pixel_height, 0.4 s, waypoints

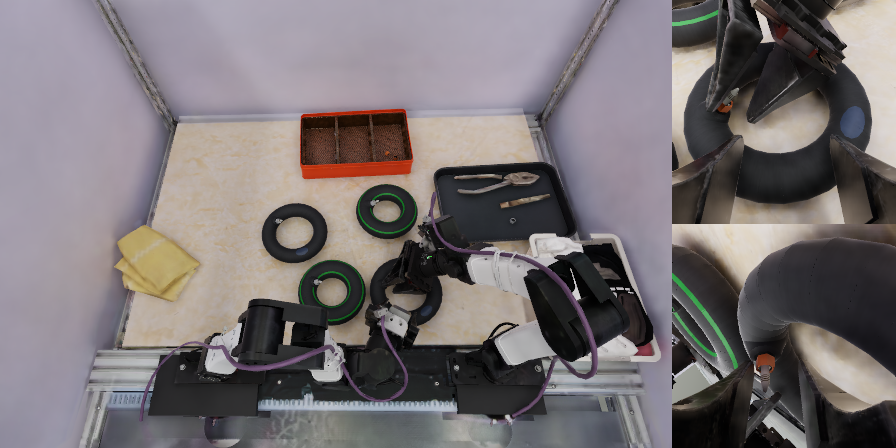R 101 936 349, -65 74 16, 70 67 -23, 34. L 113 925 283, 48 10 87, 88 -1 -48, 65. Camera 979, -3 88 48, 100 4 0

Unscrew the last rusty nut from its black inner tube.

R390282045494506505501 L393313027500503512499
